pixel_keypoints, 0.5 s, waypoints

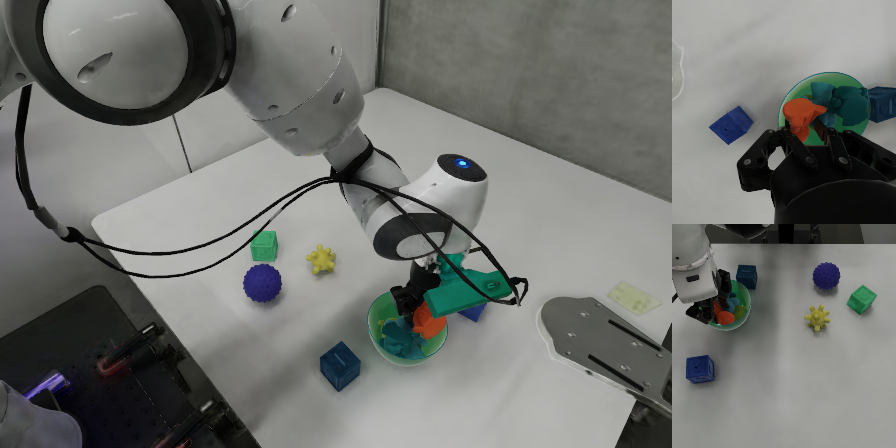R 163 173 755, -2 74 68, -95 20 -25, 49. Camera 722, 0 -73 -68

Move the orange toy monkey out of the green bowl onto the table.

R594575500588633492579637508
